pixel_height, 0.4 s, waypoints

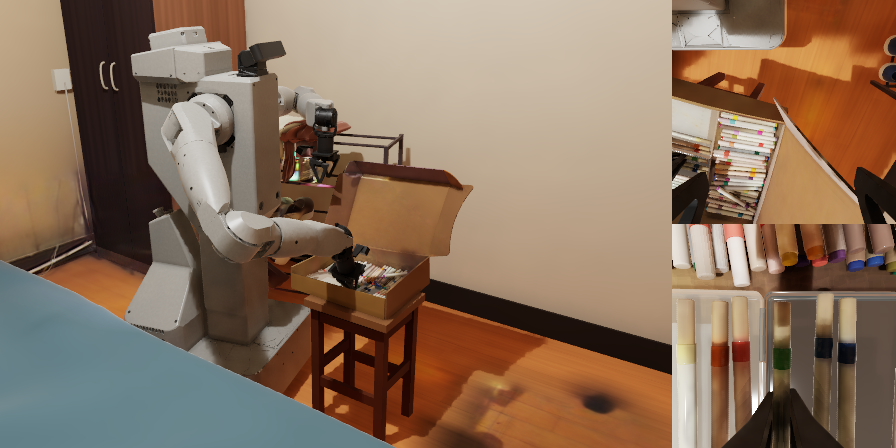R 53 854 1746, 22 92 31, 81 1 -59, 10. L -42 576 2059, -4 100 -3, 34 4 94, 89. Camera 877, 0 34 94, 100 0 0

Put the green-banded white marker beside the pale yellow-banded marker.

R344278048500501498490 L324177301500500500499
